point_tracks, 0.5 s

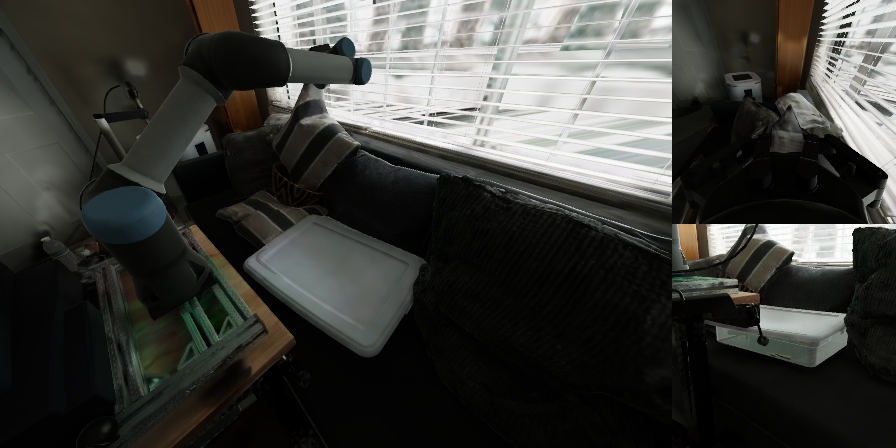R -119 -656 1081, -55 -10 83, 75 -49 44, 30. Camera 905, -6 -79 -61
0: (323.3, 70.3, 0.982)
1: (305.8, 83.1, 1.070)
2: (314.4, 80.8, 1.092)

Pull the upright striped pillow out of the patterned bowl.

0: (307.8, 45.0, 0.859)
1: (293.7, 58.5, 0.955)
2: (297.5, 56.5, 0.961)
